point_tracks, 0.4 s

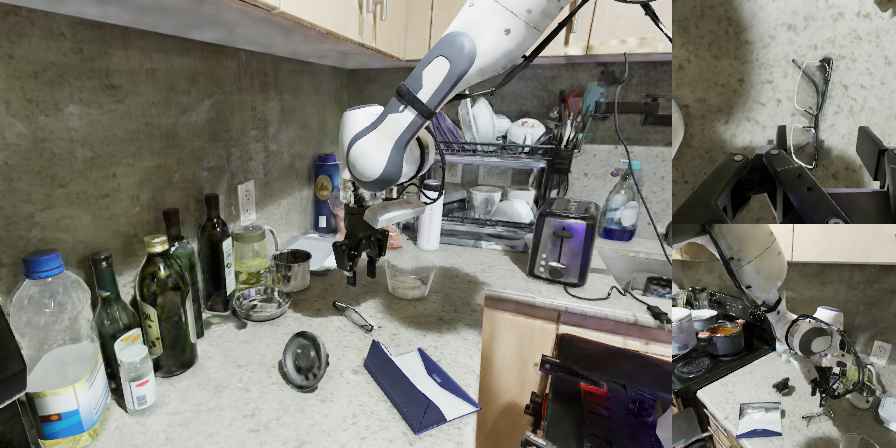R 55 113 823, 2 95 32, -76 22 -61, 54. Camera 474, 1 -95 -31
0: (361.9, 223.6, 0.785)
1: (374.2, 272.0, 0.846)
2: (349.2, 282.8, 0.800)

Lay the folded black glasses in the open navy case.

0: (354.7, 229.9, 0.810)
1: (366.3, 277.1, 0.869)
2: (340.8, 286.7, 0.826)
